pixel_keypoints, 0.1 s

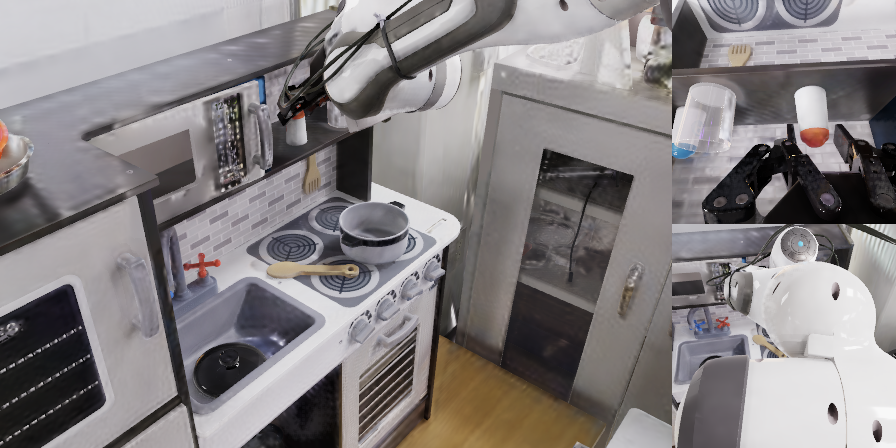R -64 -178 1022, -50 34 79, -70 38 -61, 44. Camera 737, -1 -84 -54

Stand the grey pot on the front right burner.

R518277469494328474462347470
